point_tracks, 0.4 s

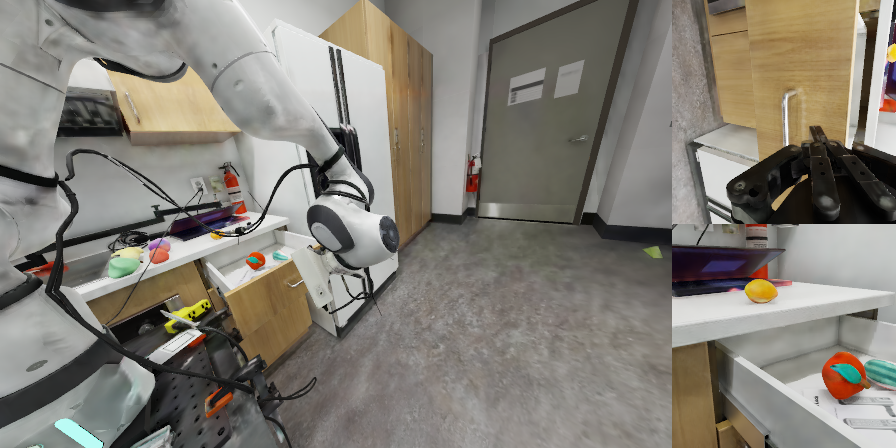R -98 147 592, -57 38 72, -47 -88 9, 1. Camera 452, -15 -94 -31
0: (325.3, 261.6, 0.505)
1: (306.5, 273.6, 0.591)
2: (303.5, 267.7, 0.593)

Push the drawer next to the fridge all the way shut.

0: (329.3, 266.5, 0.527)
1: (310.9, 275.5, 0.616)
2: (308.0, 270.0, 0.617)
